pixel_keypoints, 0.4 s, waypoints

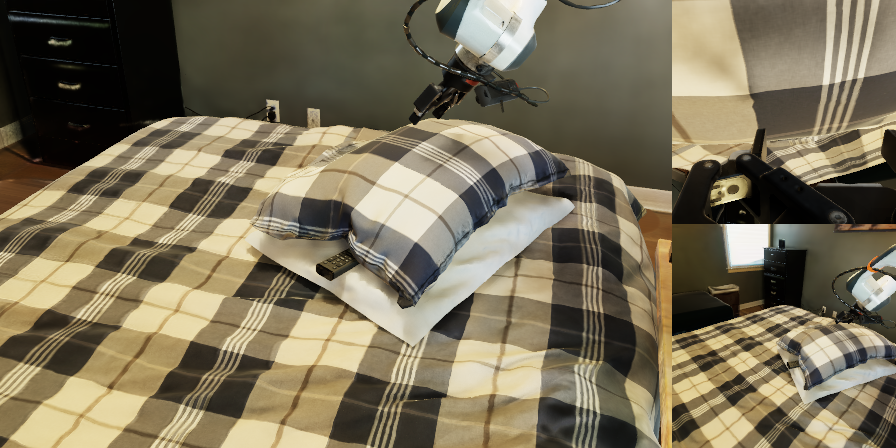R 189 -224 1426, -49 60 64, -64 25 -72, 88. Camera 831, 0 -87 -49

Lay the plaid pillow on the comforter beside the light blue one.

R615332525597383524569395525
